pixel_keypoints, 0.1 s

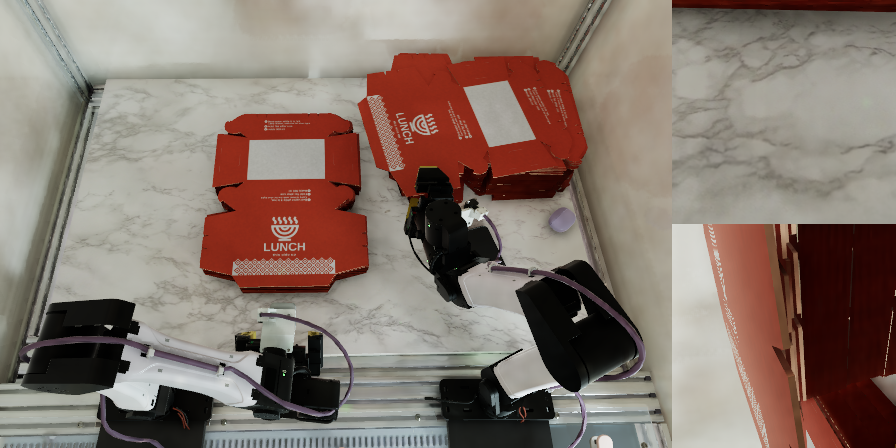R 163 -71 982, -11 -70 70, -9 71 70, 74. L -97 203 900, -2 -28 96, 100 1 2, 93. Camera 967, 2 -46 -89

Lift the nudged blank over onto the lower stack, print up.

R594520512582425494572459488 L440726500479669500414669500
